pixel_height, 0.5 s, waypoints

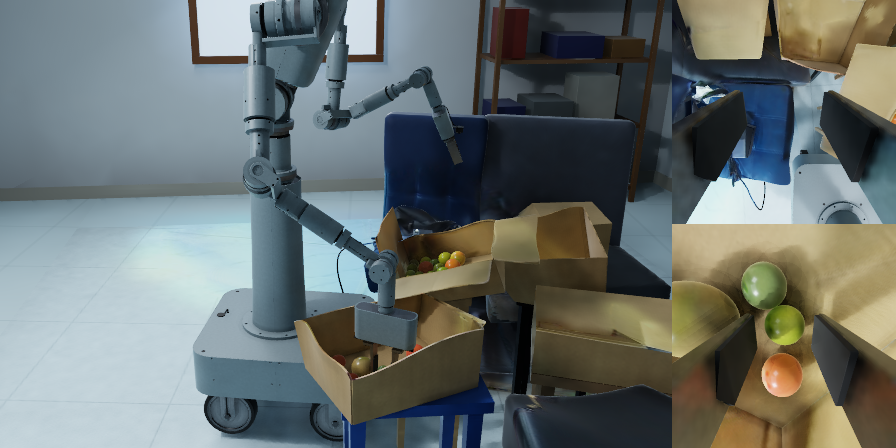R 121 953 1518, 0 100 0, 90 0 -44, 44. L 415 606 2329, 40 92 -4, -11 0 -99, 59. Base. Head -24 71. Camera 1027, 0 34 94, 100 0 0

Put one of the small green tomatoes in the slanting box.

R384378057500500500501 L457157421500500500498 B500500500 E500500
